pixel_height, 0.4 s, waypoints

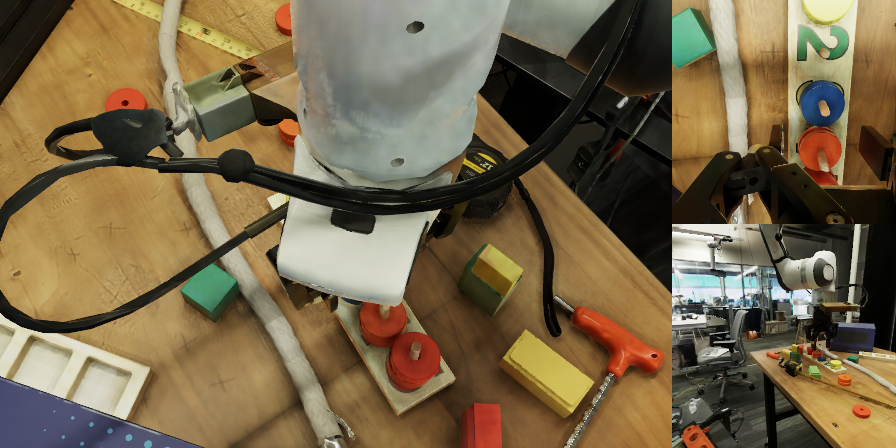R 31 499 217, -1 100 2, 87 0 48, 56. Camera 560, 2 88 47, 100 -2 0

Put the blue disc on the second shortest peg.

R358273034498497499499
